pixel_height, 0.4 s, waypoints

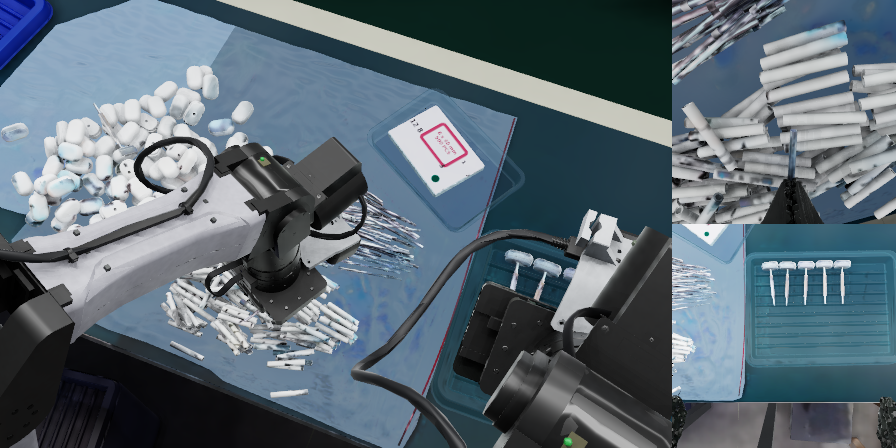R 166 578 157, 19 88 44, 92 -1 -38, 94. L -67 836 283, -3 100 -2, 64 0 -77, 2. Camera 890, 0 91 41, 100 0 0

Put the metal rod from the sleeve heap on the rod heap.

R560347312500500500501 L276288075500503499498
